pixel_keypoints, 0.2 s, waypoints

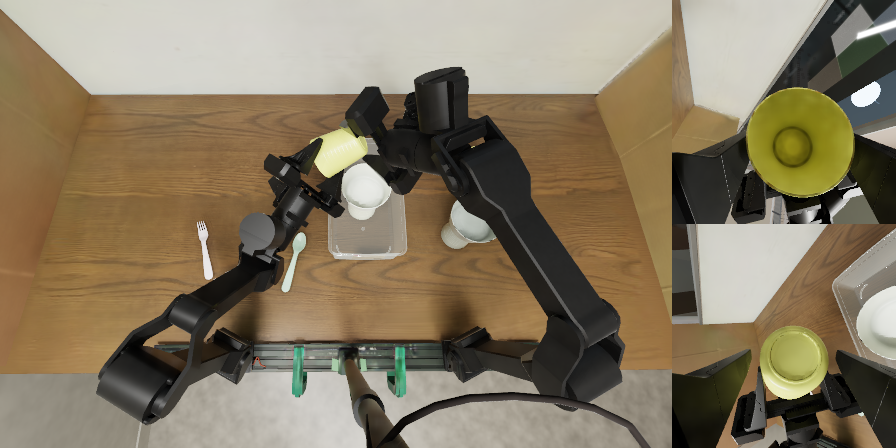R 37 -143 534, -63 -29 72, 52 53 67, 79. L -11 -124 560, 56 -83 0, -51 -34 -79, 69. Camera 788, 0 -32 -95

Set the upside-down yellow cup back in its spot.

R573390508509354523529399491 L458480500483382508505415493
